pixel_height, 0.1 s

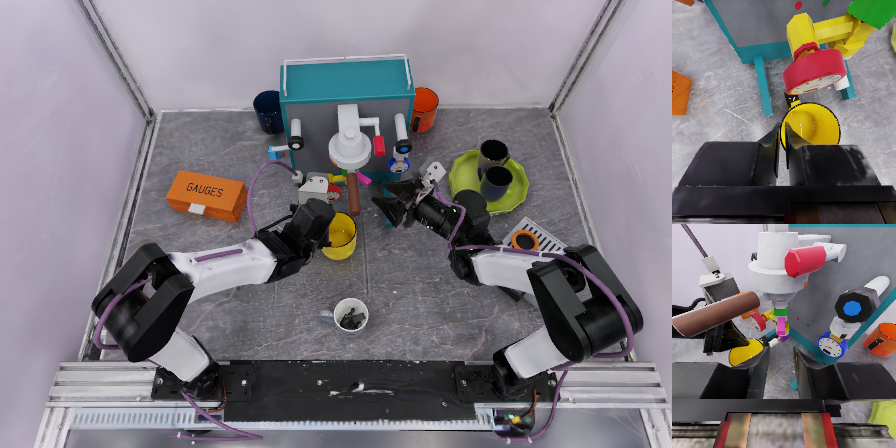R 79 776 509, -77 0 63, 63 1 77, 37. L -60 865 487, 15 57 81, 99 -4 -15, 5. Camera 952, -2 87 49, 100 2 0

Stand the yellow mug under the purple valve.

R383193176500500500501 L318225087500500500519
